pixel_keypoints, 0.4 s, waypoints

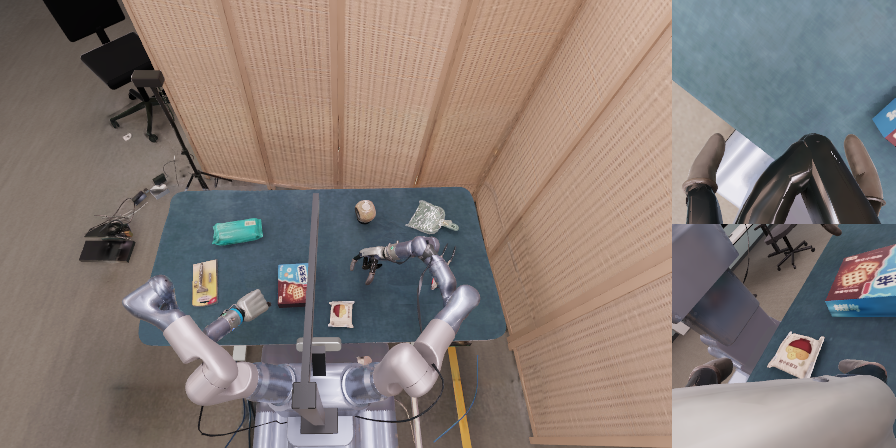R 91 189 1335, -58 82 1, -47 -35 81, 97, tips -10 68 139, -19 153 143, -23 81 89, -39 73 79, -55 74 71. L -302 318 1298, -10 63 77, 75 -46 47, 96, tips 29 66 138, 42 150 141, 34 79 81, 48 76 68, 58 79 49. Camera 1383, 1 -51 -86

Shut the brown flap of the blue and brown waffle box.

R543537500532587503518567497i500500500 L410605497428615499397645495i500500500
